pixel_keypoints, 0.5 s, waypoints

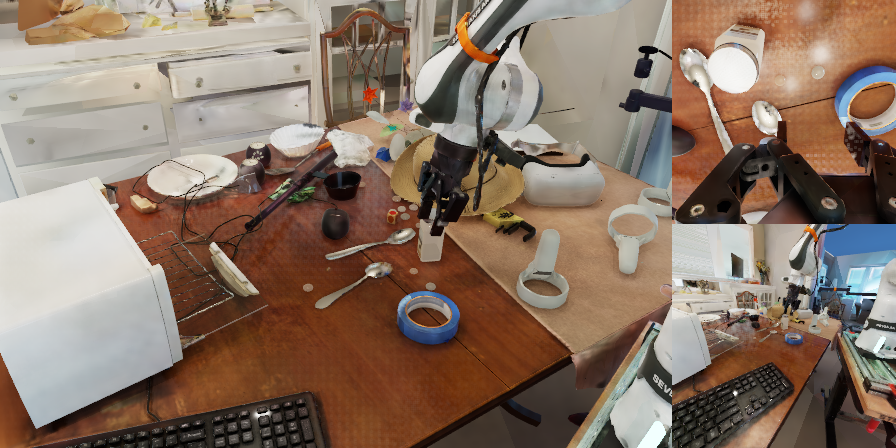R 172 -2 1018, -22 85 48, 27 53 -81, 55. Camera 694, 0 -83 -55

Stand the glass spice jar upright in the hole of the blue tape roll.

R607383560594447572608487555
